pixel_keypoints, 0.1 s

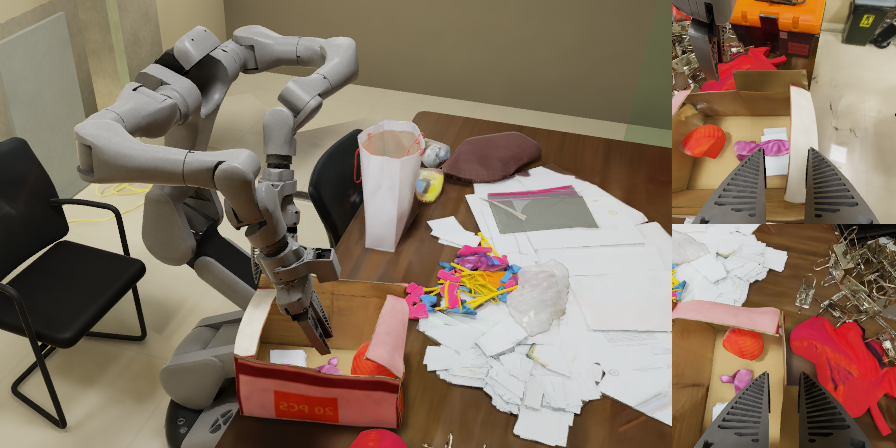R -22 232 1464, 37 79 49, -10 56 -82, 39. L -139 117 1611, -6 100 6, -99 -6 8, 56. Camera 1265, 0 -83 -56

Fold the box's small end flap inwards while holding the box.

done
